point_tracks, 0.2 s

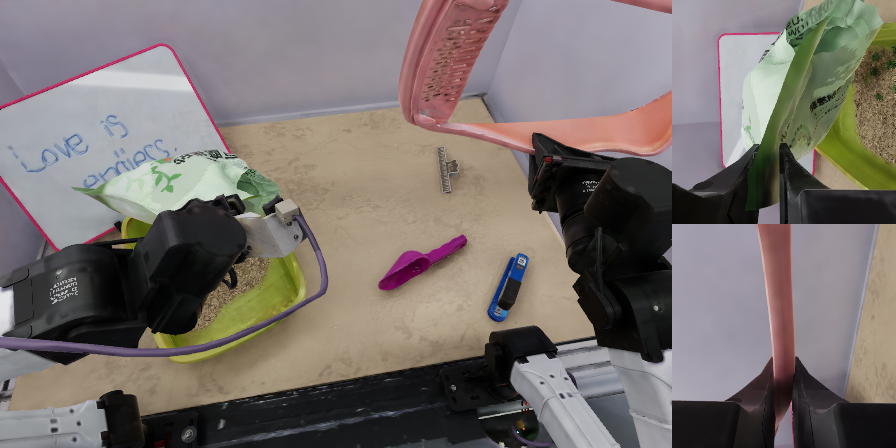R 278 -106 541, 24 -72 66, 4 68 73, 8. L -176 -20 525, 5 -55 83, 32 80 51, 13. Camera 749, 0 -57 -82
0: (553.8, 206.0, 0.462)
1: (546.8, 135.8, 0.530)
2: (539.7, 153.3, 0.551)
10: (164.3, 268.1, 0.426)
11: (207.4, 218.8, 0.534)
12: (195.1, 198.5, 0.517)

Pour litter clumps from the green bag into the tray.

0: (553.8, 206.0, 0.462)
1: (545.8, 138.5, 0.533)
2: (540.8, 150.8, 0.548)
10: (175.0, 227.8, 0.406)
11: (221.3, 177.3, 0.507)
12: (210.3, 165.1, 0.498)
